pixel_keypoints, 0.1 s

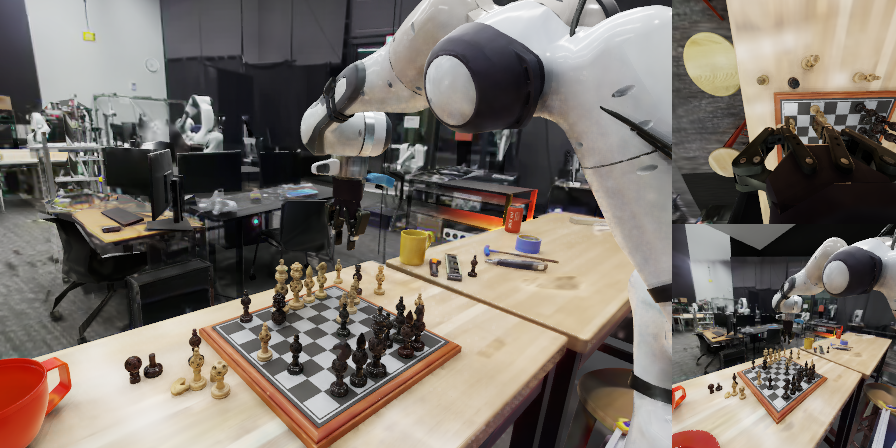R 21 47 900, -5 97 24, 65 22 -73, 41. Camera 418, 5 -97 -25

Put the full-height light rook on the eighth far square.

R529464519518530515533538523
